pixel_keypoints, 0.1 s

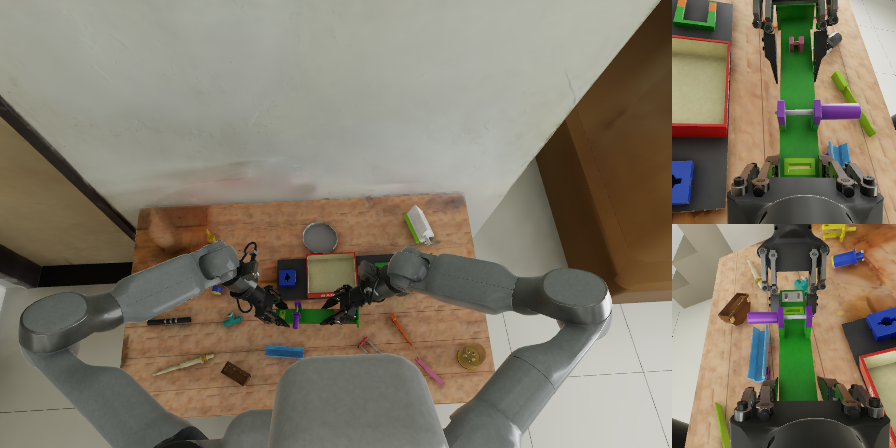R -33 251 1173, -67 49 56, 4 -73 68, 47. L -134 264 1191, 55 59 60, -4 73 -68, 40. Camera 1272, 0 -44 -90

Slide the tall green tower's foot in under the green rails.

R523606491491651488493615494 L424610500452646512452636489
